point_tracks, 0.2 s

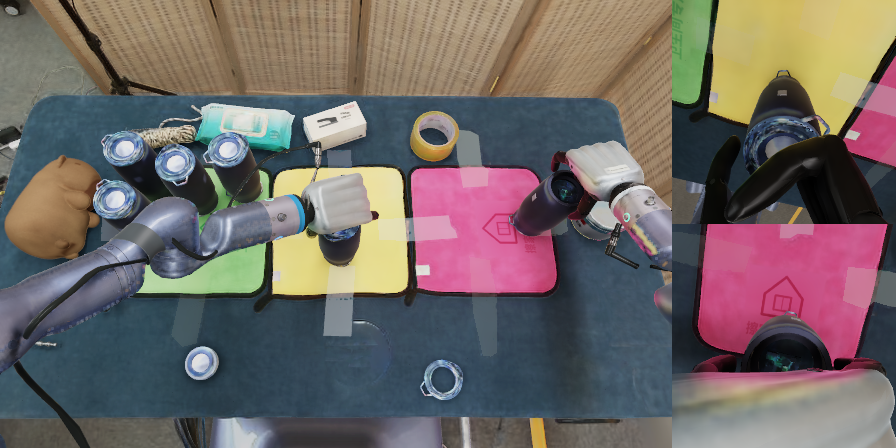R 411 -58 772, -14 37 92, -17 -92 35, 85, tips -11 81 133, -19 151 142, -27 81 91, -40 84 74, -56 80 64. L 6 -2 747, 4 47 88, 94 -31 12, 87, tips 21 76 136, 32 148 144, 34 79 85, 49 83 74, 61 81 59. Camera 865, 0 -35 -94
0: (615.6, 157.1, 0.662)
1: (576.9, 218.6, 0.754)
2: (556.1, 165.6, 0.791)
3: (-0.011, 0.081, 0.133)
4: (-0.019, 0.151, 0.142)
5: (-0.027, 0.081, 0.091)
6: (-0.040, 0.084, 0.074)
7: (-0.056, 0.080, 0.064)
10: (337.0, 184.5, 0.641)
11: (368.3, 213.3, 0.753)
12: (310.2, 232.2, 0.740)
13: (0.021, 0.076, 0.136)
14: (0.032, 0.148, 0.144)
15: (0.034, 0.079, 0.085)
16: (0.049, 0.083, 0.074)
17: (0.061, 0.081, 0.059)

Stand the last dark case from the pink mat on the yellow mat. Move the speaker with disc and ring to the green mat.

0: (615.0, 157.0, 0.662)
1: (574.6, 212.1, 0.758)
2: (558.3, 171.6, 0.786)
3: (-0.010, 0.085, 0.130)
4: (-0.020, 0.146, 0.143)
10: (336.3, 184.6, 0.641)
11: (361.3, 215.3, 0.752)
12: (317.1, 230.1, 0.742)
13: (0.021, 0.082, 0.132)
14: (0.034, 0.142, 0.144)
